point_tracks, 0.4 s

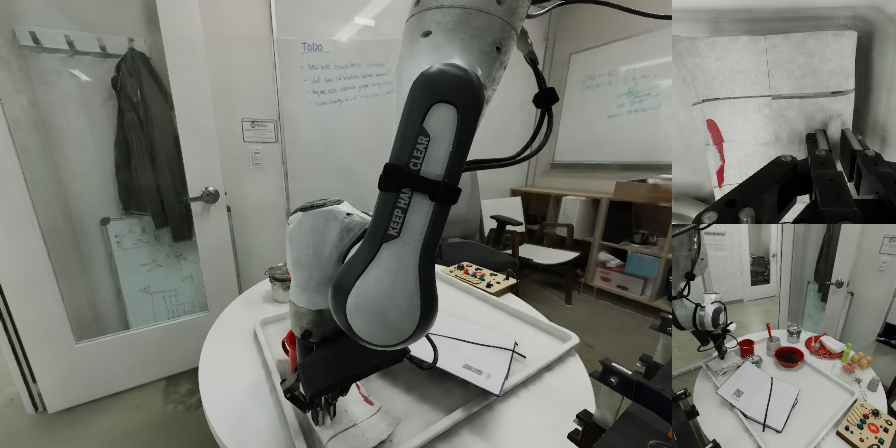R -20 304 429, 1 97 24, -90 12 -43, 9. Camera 442, -3 -97 -25
0: (321.4, 350.0, 0.400)
1: (331.8, 411.0, 0.435)
2: (314.9, 418.8, 0.422)

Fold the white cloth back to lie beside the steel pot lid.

0: (320.6, 350.3, 0.401)
1: (337.9, 407.4, 0.442)
2: (309.1, 421.0, 0.420)
